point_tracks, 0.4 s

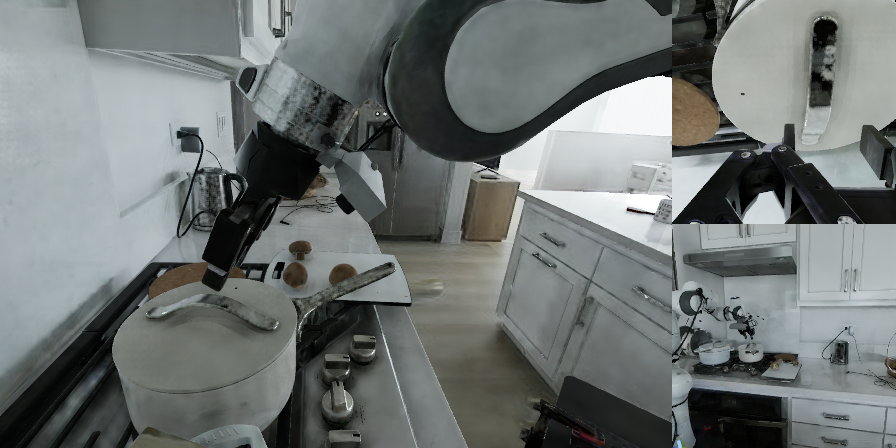R -122 48 362, -49 80 35, -11 34 -93, 50. Camera 408, 5 -93 -35
0: (271.6, 175.7, 0.320)
1: (238.6, 254.1, 0.395)
2: (211.5, 283.8, 0.329)

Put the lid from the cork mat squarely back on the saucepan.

0: (293.6, 159.9, 0.314)
1: (255.3, 242.7, 0.388)
2: (231.8, 270.7, 0.323)
